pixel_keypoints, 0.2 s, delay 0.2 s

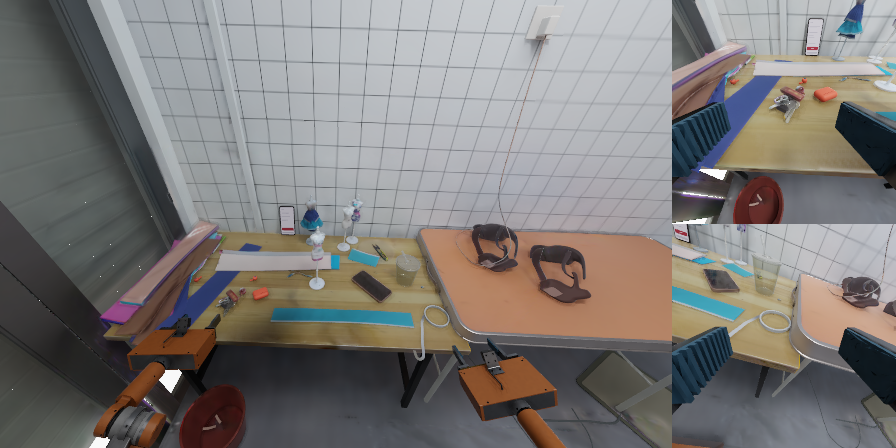R 380 342 630, 0 -23 97, 96 -26 -6, 88. L -408 289 689, -2 -21 98, 100 0 2, 88. Base. Camera 739, 2 -83 -56

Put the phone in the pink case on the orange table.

R668745500 L339687500384642500348643500 B520503500
